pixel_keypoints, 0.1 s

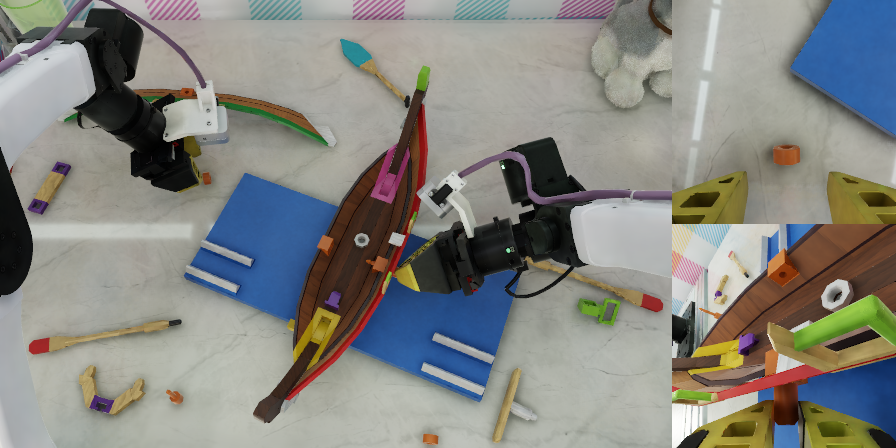R 86 58 697, -88 29 37, 31 -24 92, 11. L -197 -82 800, 41 36 83, 15 88 -46, 40. Camera 714, -2 -46 -89

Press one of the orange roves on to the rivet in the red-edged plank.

R669531500569576507572568493 L297348502355445504353387506
